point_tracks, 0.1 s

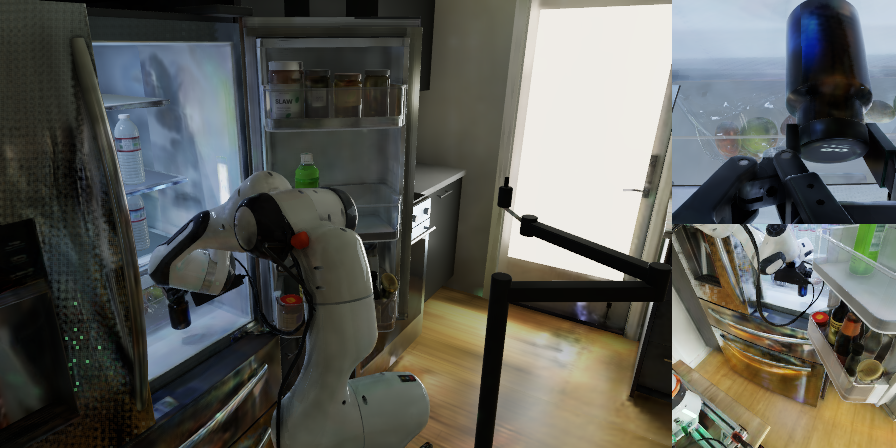R -439 195 1331, -52 56 65, -62 27 -74, 42. Camera 789, 0 -94 -34
0: (191.5, 273.1, 1.254)
1: (186.9, 290.3, 1.354)
2: (167.6, 298.9, 1.308)

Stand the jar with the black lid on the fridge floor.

0: (182.7, 275.7, 1.297)
1: (173.0, 294.5, 1.383)
2: (166.2, 297.4, 1.367)
